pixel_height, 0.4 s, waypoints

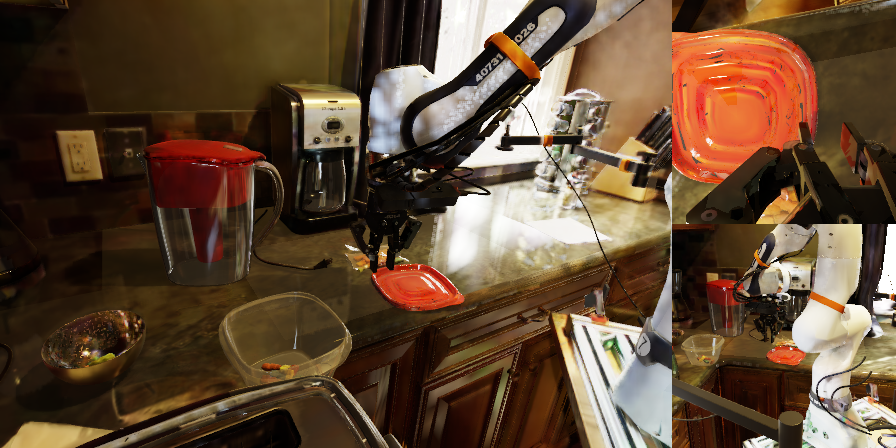R 101 341 640, 1 100 0, -95 1 -30, 30. Camera 409, 1 38 92, 100 -4 0

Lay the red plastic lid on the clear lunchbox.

R380287017501499501499
